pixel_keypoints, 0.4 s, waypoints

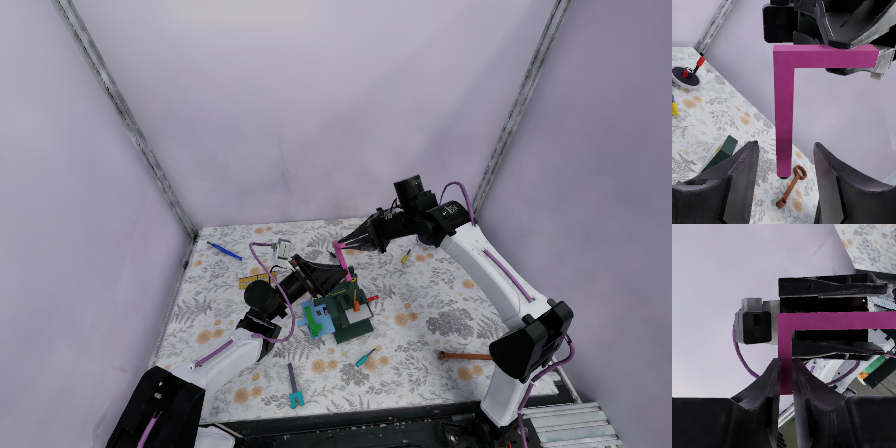R 20 43 678, -86 24 45, 35 92 17, 10. L 5 110 710, 77 -59 22, 32 5 -95, 42. Camera 879, -2 -70 -72

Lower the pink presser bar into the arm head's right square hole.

R557510497507522498510533495 L467610503510565504501558504
